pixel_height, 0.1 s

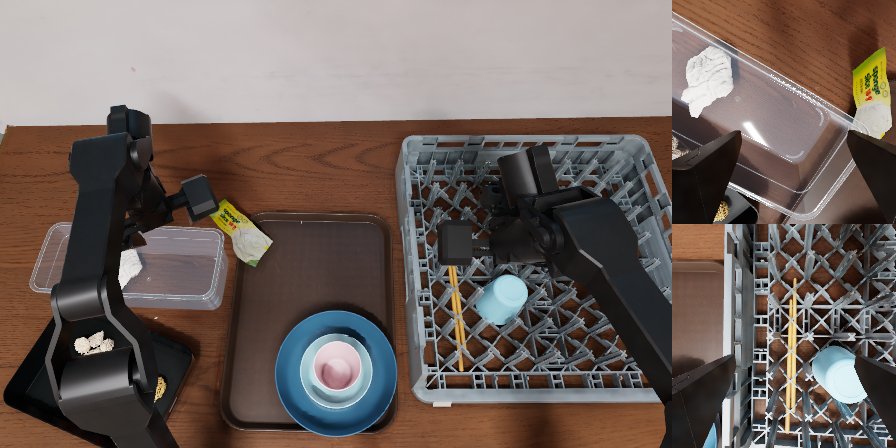R 227 642 288, -8 94 34, 100 8 1, 86. L -283 683 340, -8 99 11, 89 2 46, 77. Camera 837, 0 89 46, 100 0 0

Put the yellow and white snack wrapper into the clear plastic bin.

R485249195500500500501 L210226154500469510506
